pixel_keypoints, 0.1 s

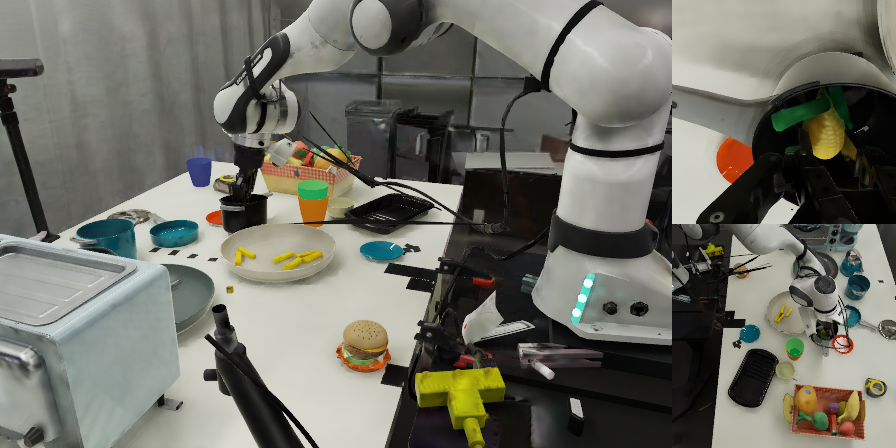R -232 -37 1258, -19 90 39, -11 38 -92, 31. Camera 503, 0 -93 -38

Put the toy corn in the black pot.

R412409500407475490404480510
